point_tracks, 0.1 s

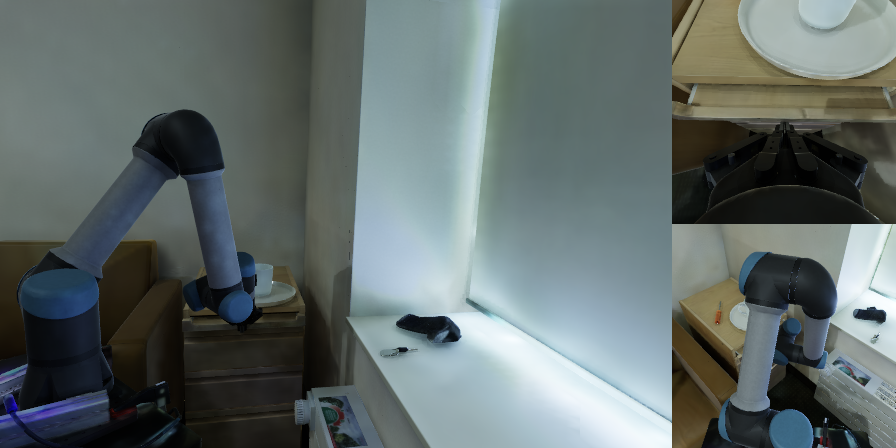R -294 321 1307, -14 75 65, 98 -1 22, 1. Camera 508, 2 -99 -14
0: (241.7, 302.6, 1.229)
1: (238.6, 326.9, 1.305)
2: (245.6, 326.4, 1.310)

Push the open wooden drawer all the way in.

0: (241.7, 299.9, 1.256)
1: (238.9, 323.1, 1.334)
2: (245.3, 322.7, 1.338)
